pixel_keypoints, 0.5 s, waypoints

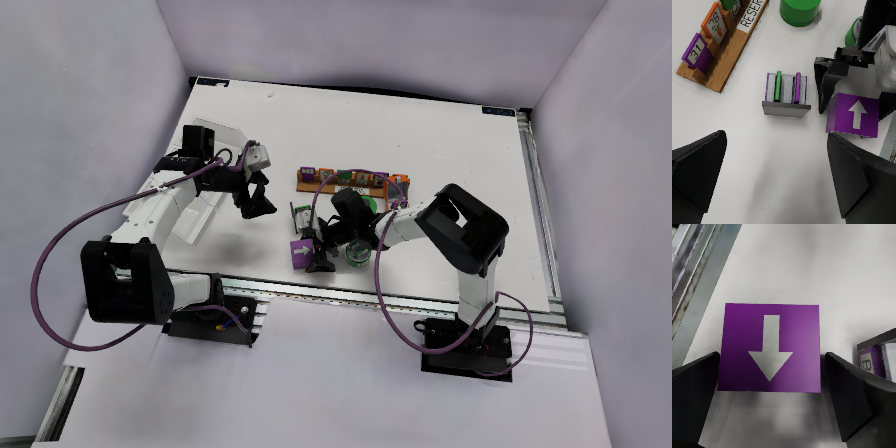R -79 78 941, -88 36 31, -19 -87 45, 84. L -161 -72 863, 82 3 58, 31 82 -49, 83. Camera 891, 2 -47 -88

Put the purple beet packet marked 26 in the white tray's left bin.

R547496427504545453509491476 L384448500438479505429433500
